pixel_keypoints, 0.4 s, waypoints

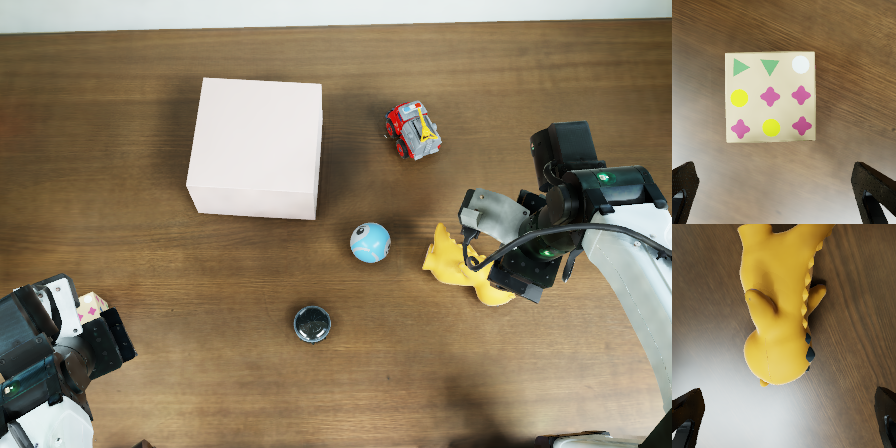R 232 42 811, -13 27 95, 43 -85 30, 87. L -330 157 807, -20 -2 98, 90 -40 18, 85. Camera 895, 1 -37 -93

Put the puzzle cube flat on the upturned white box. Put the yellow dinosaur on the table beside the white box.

R715514504656607498683501505 L225703488285641490205692489
